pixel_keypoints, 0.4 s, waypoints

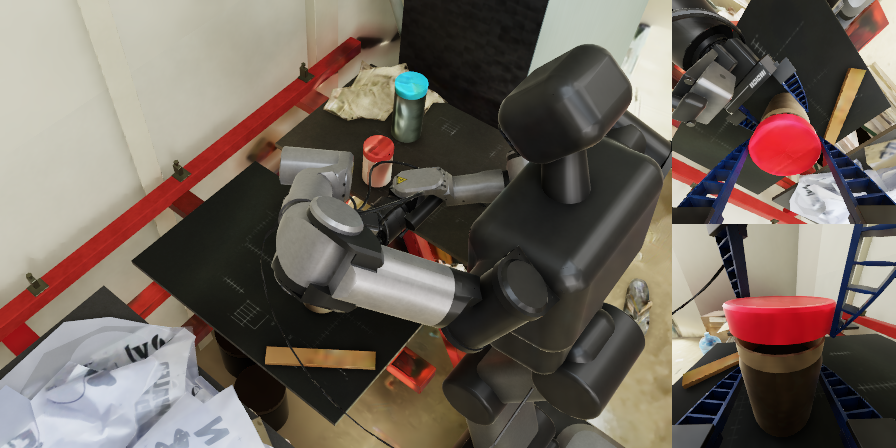R -31 121 1452, -70 63 -35, -71 -56 42, 91. L -31 69 1384, 0 60 80, 11 80 -59, 97. Camera 1295, 0 -60 -80

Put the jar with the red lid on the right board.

R524531500497600506474571494 L485502507487579516483532498
